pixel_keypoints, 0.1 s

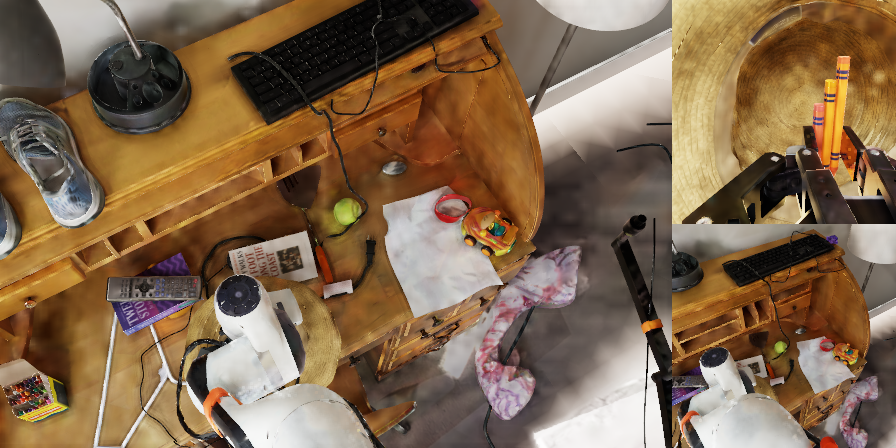R -150 240 1294, 0 41 91, -92 -37 16, 20. Camera 1403, 0 -40 -91

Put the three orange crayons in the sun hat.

R418668529429694528420688525
